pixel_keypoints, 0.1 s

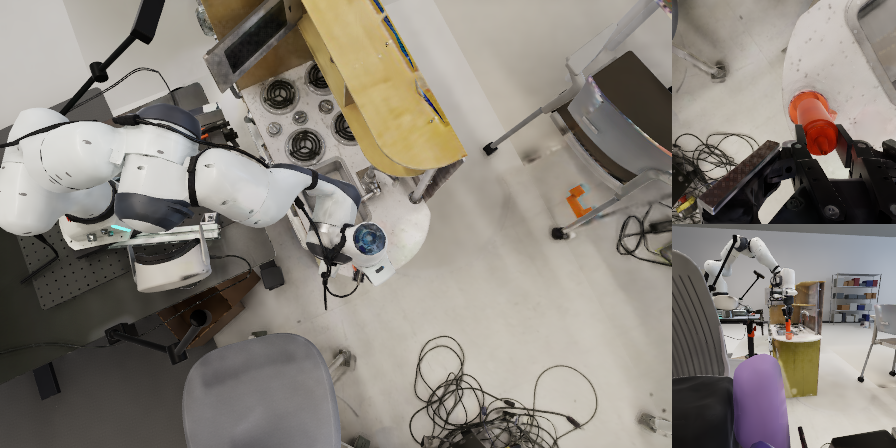R 68 104 1241, -2 21 98, 17 -96 21, 31. Camera 1375, 0 -20 -98

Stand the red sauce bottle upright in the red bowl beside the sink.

R529546503526560505526550500
